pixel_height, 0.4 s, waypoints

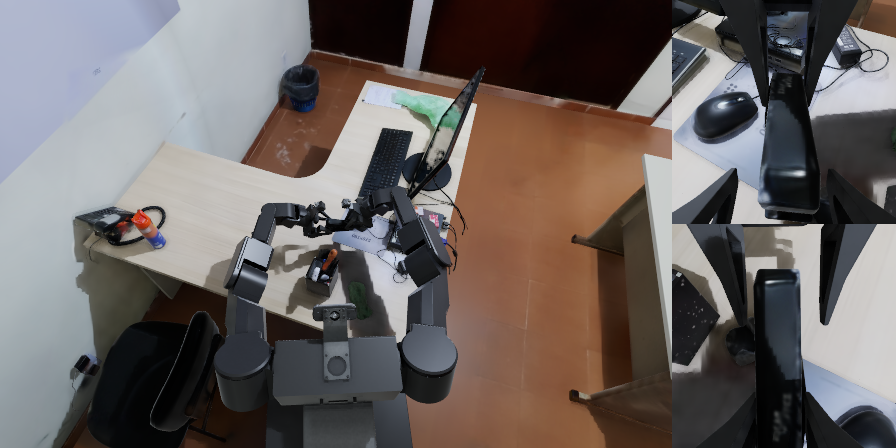R 36 1177 761, -67 74 -6, -8 1 100, 29. L -34 1182 756, 83 55 8, 9 0 -100, 57. Camera 1321, 0 84 54, 100 1 0

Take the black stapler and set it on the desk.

R348224144500500500471 L330226138500501501499
